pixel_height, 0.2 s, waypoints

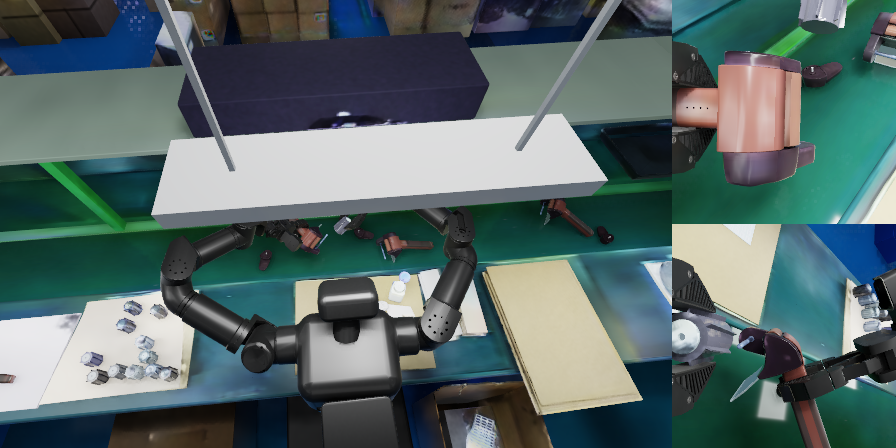R 25 1102 693, -67 64 -38, -40 11 91, 45. L -149 1146 694, 43 77 48, -61 64 -47, 31. Camera 1347, -1 85 53, 100 1 0

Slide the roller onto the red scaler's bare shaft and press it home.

R341224251489513499455 L303228209504514507469
